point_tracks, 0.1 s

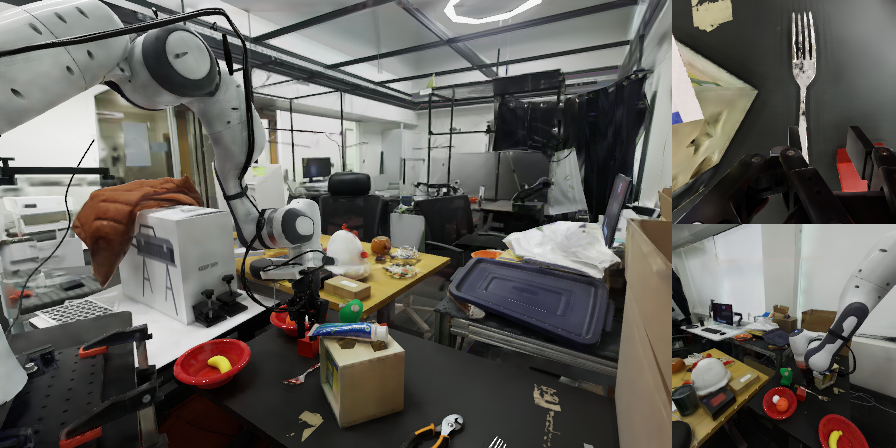R -74 283 827, 3 99 -14, -74 12 66, 39. Camera 519, -2 -98 -19
0: (306.1, 287.2, 0.844)
1: (315.2, 336.5, 0.808)
2: (299.2, 333.9, 0.847)

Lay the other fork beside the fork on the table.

0: (309.3, 290.3, 0.846)
1: (318.6, 339.5, 0.808)
2: (301.9, 337.2, 0.846)
